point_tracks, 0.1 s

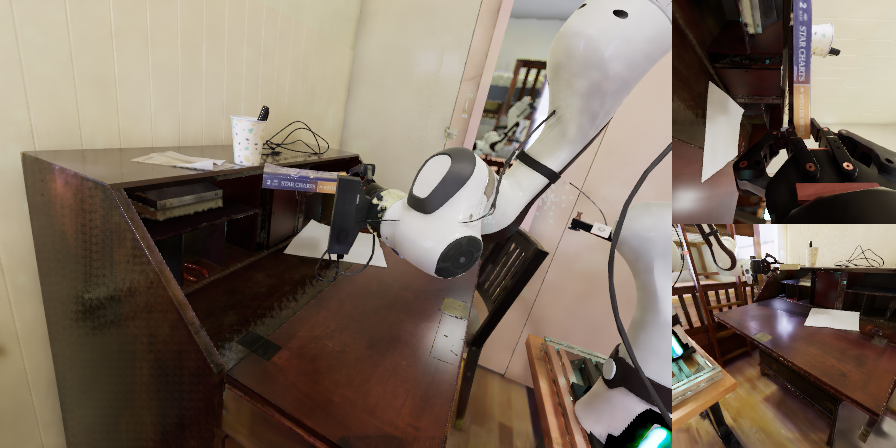R 19 -81 708, -42 -36 83, 13 -93 -34, 30. Camera 417, 15 -93 -33
0: (373.4, 203.9, 0.608)
1: (343.2, 197.9, 0.716)
2: (346.5, 175.5, 0.699)

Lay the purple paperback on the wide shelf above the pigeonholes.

0: (382.4, 207.1, 0.637)
1: (352.5, 194.4, 0.739)
2: (354.0, 185.8, 0.733)
